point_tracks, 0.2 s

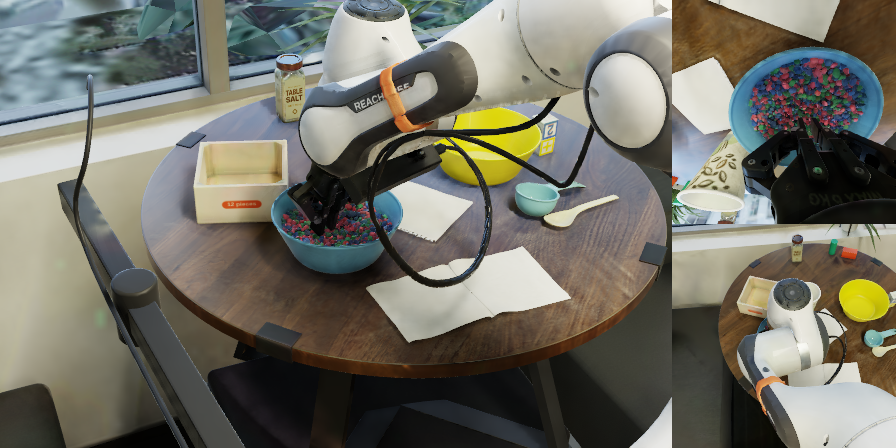R -16 -2 1295, -16 69 71, -76 36 -53, 16. Camera 759, 0 -83 -55
0: (338.9, 156.5, 1.210)
1: (334.3, 217.6, 1.305)
2: (313.5, 227.4, 1.285)

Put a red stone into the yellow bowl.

0: (344.7, 160.2, 1.211)
1: (337.2, 219.9, 1.306)
2: (317.0, 229.4, 1.287)
